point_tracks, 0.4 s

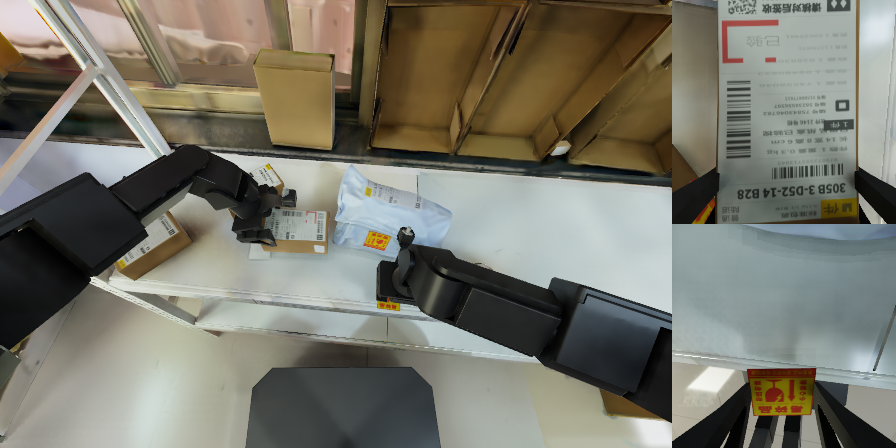R 111 143 608, -18 47 86, 98 16 12, 47. L -136 10 662, 39 49 78, -5 85 -52, 72. Base. Camera 651, 0 -50 -87
0: (414.5, 275.4, 0.504)
1: (374.5, 292.2, 0.604)
2: (406.2, 296.7, 0.612)
10: (240.0, 198.3, 0.569)
11: (271.2, 247.1, 0.638)
12: (277.5, 211.3, 0.686)
base: (0.000, 0.000, 0.000)

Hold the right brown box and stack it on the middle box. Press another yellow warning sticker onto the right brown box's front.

0: (427.7, 245.7, 0.476)
1: (368.0, 257.6, 0.561)
2: (394.9, 268.1, 0.584)
10: (222.1, 189.7, 0.524)
11: (265.7, 235.8, 0.597)
12: (263.6, 207.0, 0.639)
